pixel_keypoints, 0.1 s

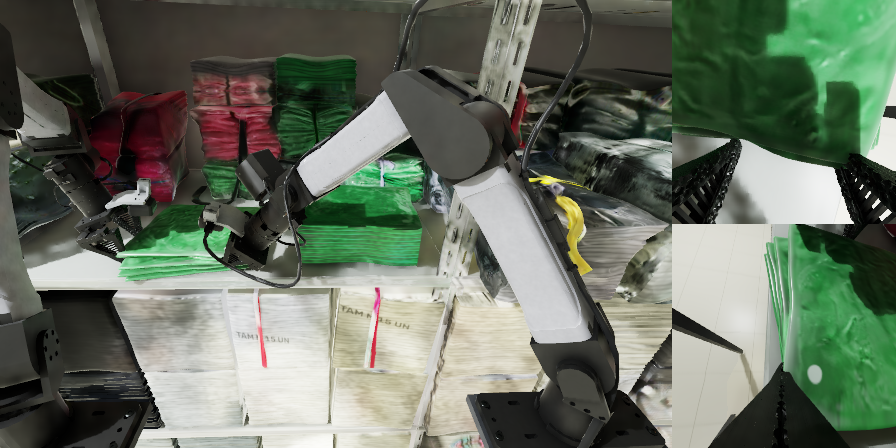R -206 73 648, -69 56 45, -1 -64 77, 0. L -424 41 698, 30 79 53, 19 50 -85, 94. Camera 413, 2 -87 -49

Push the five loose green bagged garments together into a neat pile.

R435505507397565500398554501 L260462496291558493308513495
